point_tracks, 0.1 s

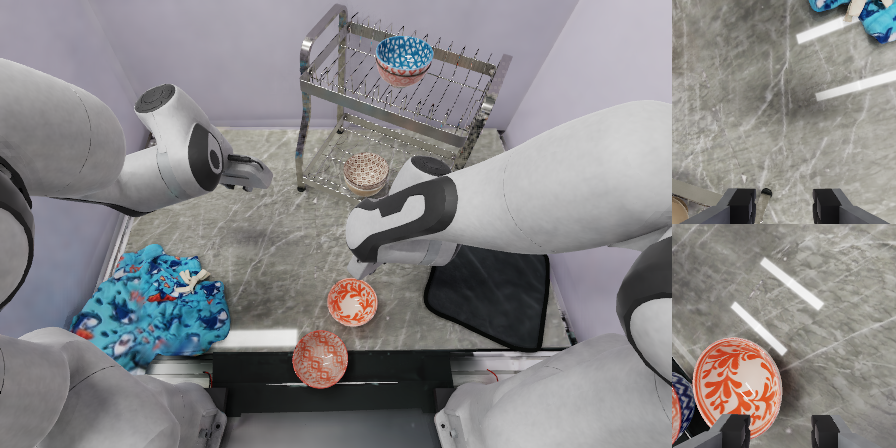R 92 87 792, -22 65 73, 71 -41 57, 33. L -217 -86 808, 22 38 90, -95 -15 29, 31. Camera 856, 2 -51 -86
0: (397.0, 228.7, 0.704)
1: (370.2, 269.3, 0.777)
2: (385.9, 257.9, 0.808)
10: (210.4, 155.9, 0.700)
11: (228.9, 184.2, 0.815)
12: (248.8, 186.9, 0.800)

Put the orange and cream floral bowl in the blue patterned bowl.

0: (388.9, 241.2, 0.730)
1: (365.4, 280.7, 0.802)
2: (379.6, 268.1, 0.833)
10: (205.5, 157.9, 0.688)
11: (225.4, 186.8, 0.804)
12: (245.8, 189.5, 0.788)
